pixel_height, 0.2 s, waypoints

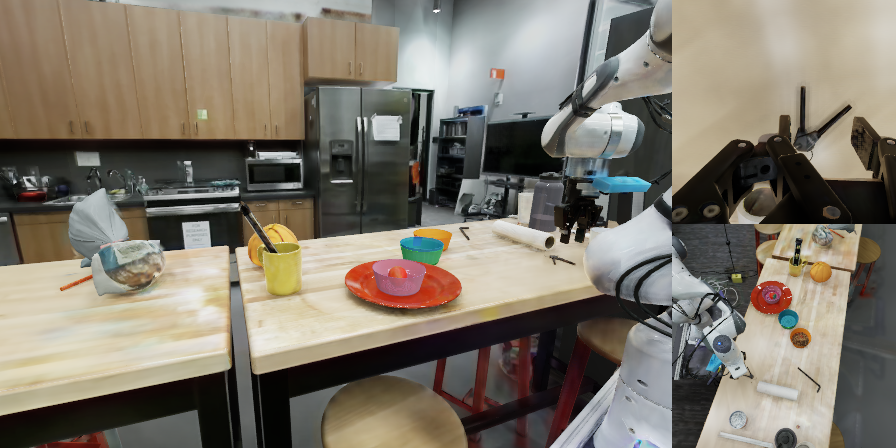R 631 259 839, -4 100 0, -96 -4 -27, 49. Camera 330, 0 24 97, 100 1 0

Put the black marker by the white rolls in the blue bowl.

R572242061499502495499
